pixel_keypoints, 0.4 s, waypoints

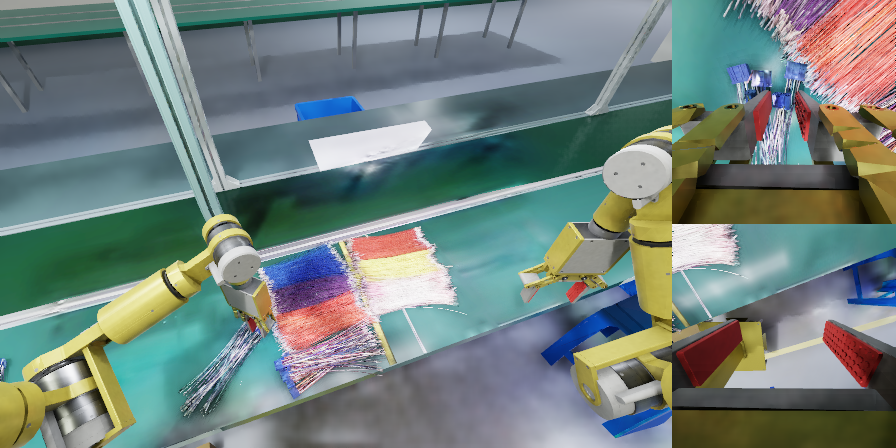R 432 153 655, 1 71 70, 100 0 -1, 83. L -191 258 792, 1 71 71, 91 29 -30, 27. Base. Camera 764, -1 -71 -71

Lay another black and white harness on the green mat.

R739556500684611500734611500 L413618502429659504417652500 B500500500
